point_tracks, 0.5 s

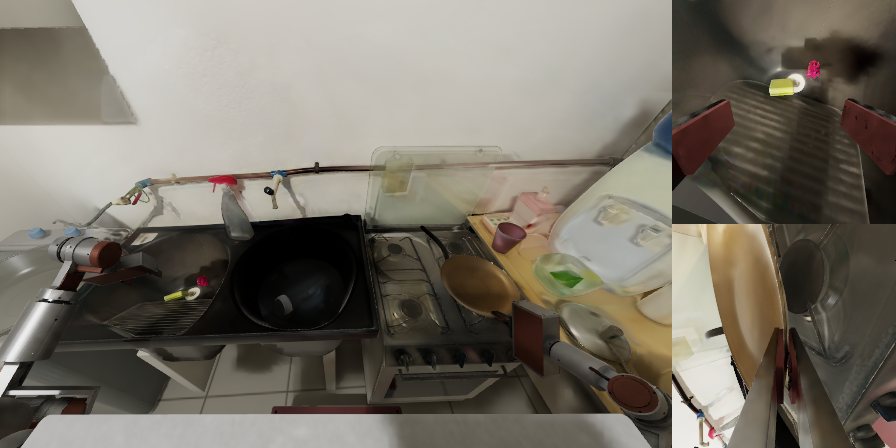R 485 274 685, -9 -7 99, 8 99 7, 2. L -670 187 798, -14 43 89, 94 -24 26, 83. Base. Camera 753, 0 -75 -66
0: (536.0, 337.9, 0.566)
1: (497.6, 311.9, 0.685)
2: (497.8, 319.0, 0.686)
10: (120.3, 268.8, 0.692)
11: (161.2, 273.2, 0.812)
12: (126.9, 282.1, 0.785)
base: (0.000, 0.000, 0.000)

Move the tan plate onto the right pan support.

0: (543.6, 354.4, 0.564)
1: (506.0, 325.9, 0.683)
2: (505.9, 332.4, 0.684)
10: (120.4, 268.7, 0.692)
11: (161.3, 273.3, 0.812)
12: (126.9, 282.1, 0.785)
base: (0.000, 0.000, -0.002)
